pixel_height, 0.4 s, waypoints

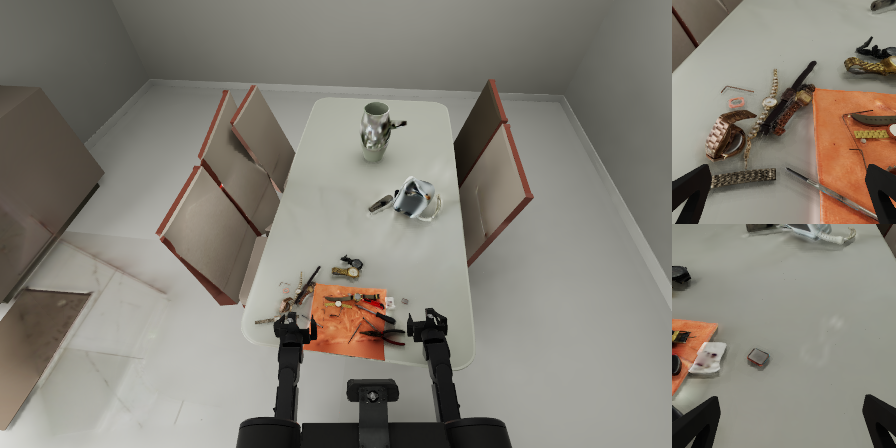R 272 1123 498, -3 41 91, 100 -5 6, 87. L -174 1123 496, 3 38 92, 100 -1 -3, 99. Camera 1200, -3 77 64, 100 3 0

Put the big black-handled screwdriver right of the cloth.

R409314087480464487477
